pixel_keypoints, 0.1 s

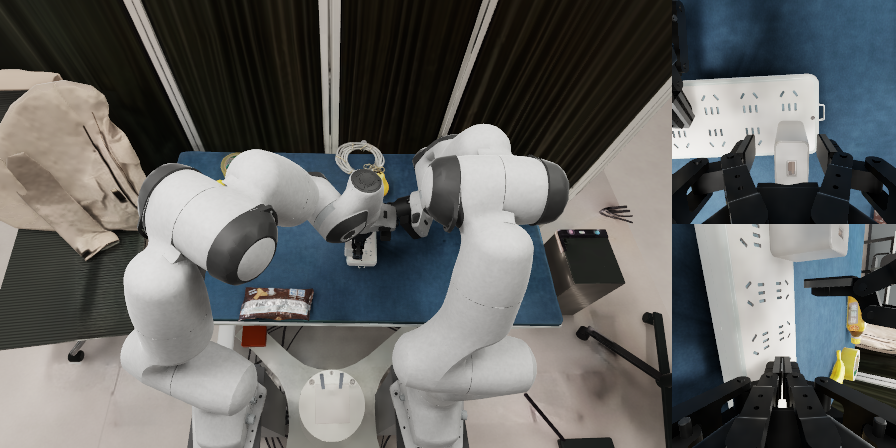R 99 -18 1245, -83 20 52, -54 -48 -69, 1. L 61 61 1174, -2 47 88, -7 88 -47, 55. Camera 1118, 1 -50 -87

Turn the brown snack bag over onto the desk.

R575472473540488474537486479 L519491458516531469518515454
